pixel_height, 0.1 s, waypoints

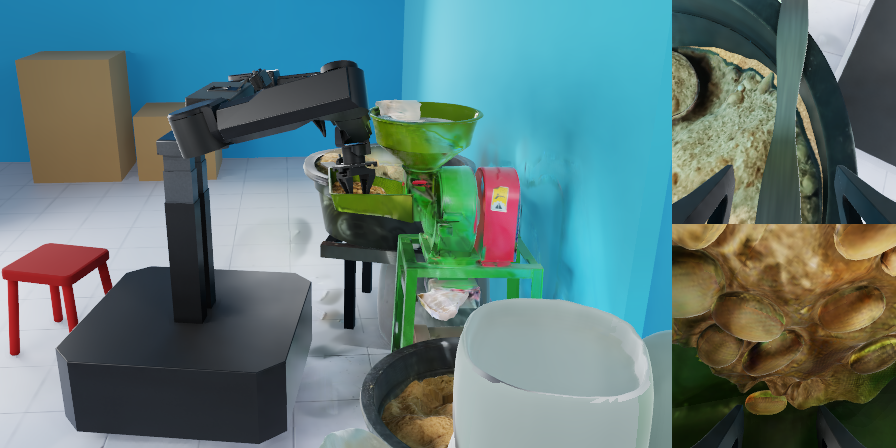R 58 560 1725, 12 97 -21, 93 -3 37, 37. L -8 489 2173, 19 82 -54, -94 0 -33, 54. Camera 1181, 0 34 94, 100 0 0

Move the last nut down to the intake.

R359201615496501500501 L333133691500500500501
